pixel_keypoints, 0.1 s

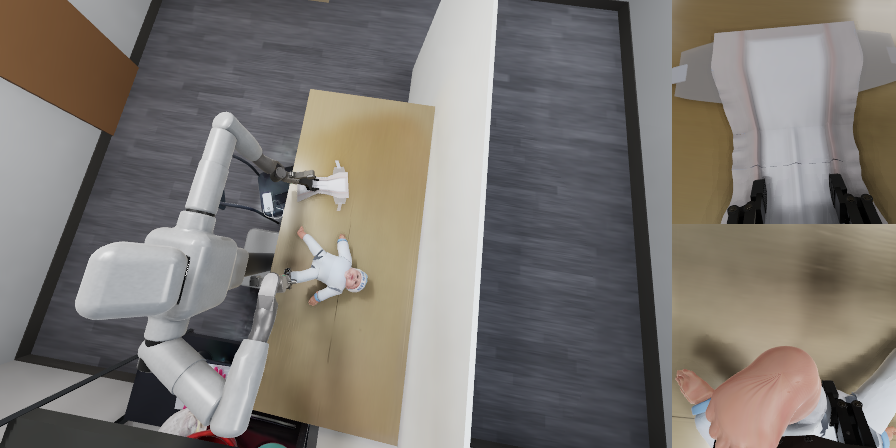R -220 258 938, -1 16 99, -5 -99 16, 53. L -114 -240 1188, 75 7 66, 3 99 -14, 49. Camera 1166, 0 -16 -99

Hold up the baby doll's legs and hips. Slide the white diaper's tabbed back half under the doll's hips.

R449584481456587486455570482 L464435496480448498481437496
